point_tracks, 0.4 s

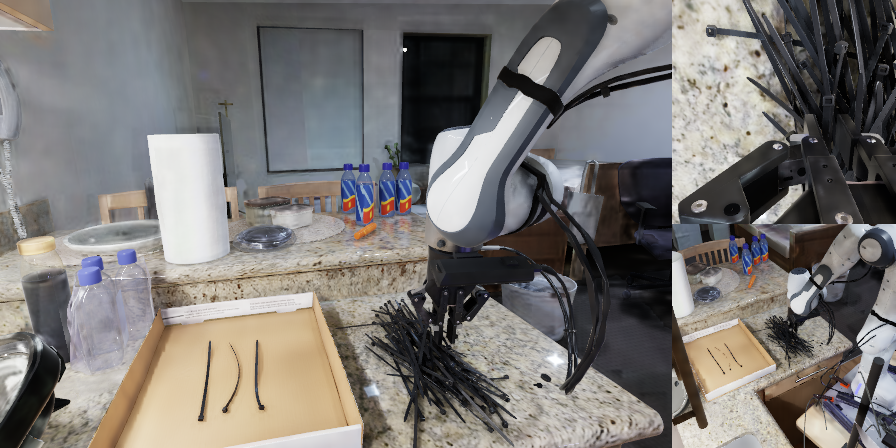R 186 190 624, 1 95 32, -99 4 -10, 17. Camera 394, -2 -97 -24
0: (450.6, 271.2, 0.585)
1: (454.8, 333.7, 0.625)
2: (434.0, 335.3, 0.622)

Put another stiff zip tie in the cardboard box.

0: (450.8, 273.2, 0.582)
1: (455.1, 335.5, 0.623)
2: (434.5, 337.2, 0.620)
